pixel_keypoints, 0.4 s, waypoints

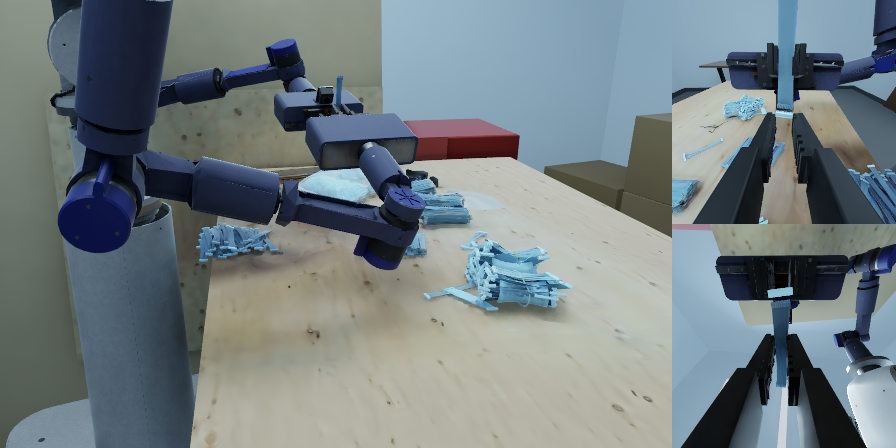R 7 -185 949, -29 -56 78, -96 10 -28, 8. L -2 -162 988, 30 48 -83, -95 11 -28, 12. Camera 365, 0 -94 -33

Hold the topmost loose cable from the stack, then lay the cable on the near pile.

R527383499510333499497335500 L480323497492355498507355497
